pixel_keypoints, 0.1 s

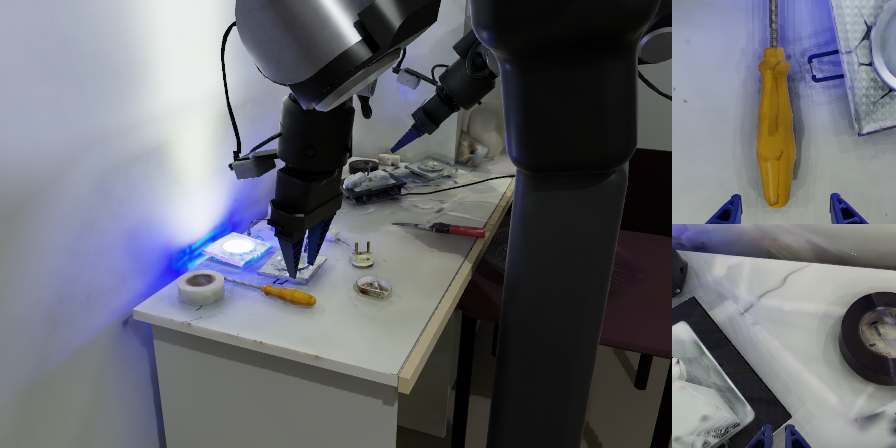R 121 -157 1324, -72 55 43, 26 -36 90, 8. L -47 55 871, -16 85 50, 52 -36 77, 41. Camera 444, 0 -92 -38

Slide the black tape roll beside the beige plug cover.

R600333517554389520556385514 L478444500479546502451575498
